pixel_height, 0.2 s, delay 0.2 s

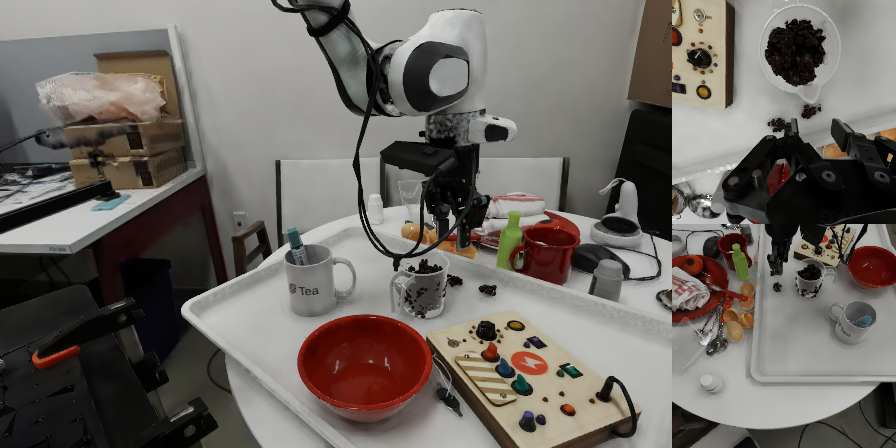R 180 295 602, 2 100 -2, -44 3 90, 41. Camera 396, -3 39 92, 100 7 0

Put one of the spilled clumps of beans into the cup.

R457242089501499503499
